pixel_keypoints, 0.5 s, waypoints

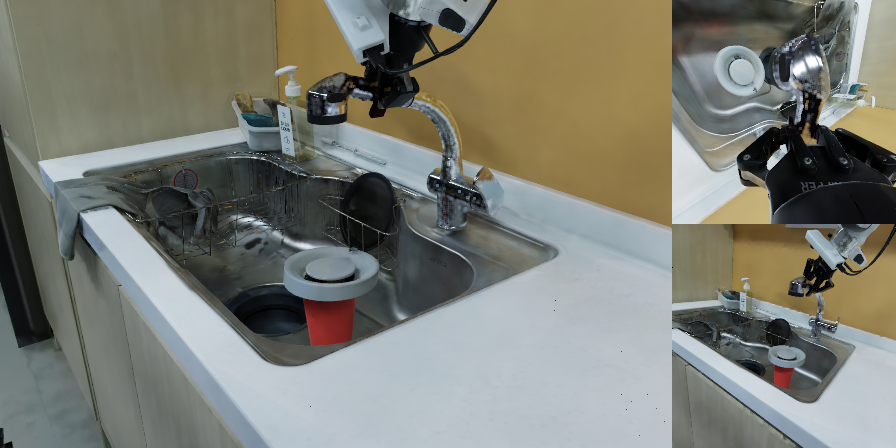R 54 -174 830, -20 56 80, -33 -81 48, 31. Camera 663, 0 -92 -40

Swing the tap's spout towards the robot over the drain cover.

R568212489545327497539312479
